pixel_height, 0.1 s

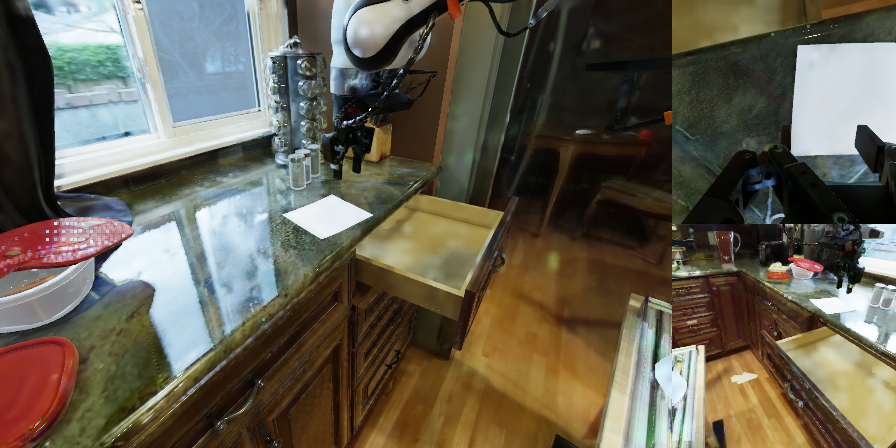R 26 247 688, -3 100 1, -72 -1 -70, 59. Camera 338, 0 48 87, 100 0 0

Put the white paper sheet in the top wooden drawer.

R344175088498502496499
